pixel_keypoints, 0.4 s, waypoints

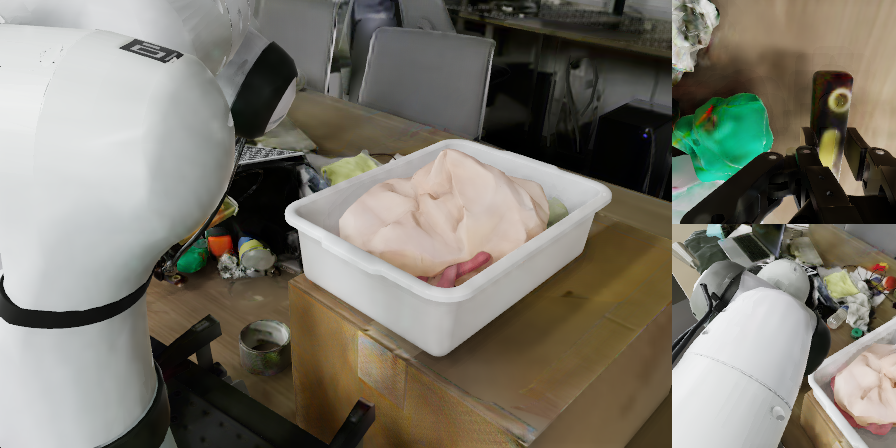R -332 89 1220, -15 81 57, -54 41 -74, 24. Camera 721, 0 -87 -50

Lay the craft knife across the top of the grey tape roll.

R331460433344537432332540453
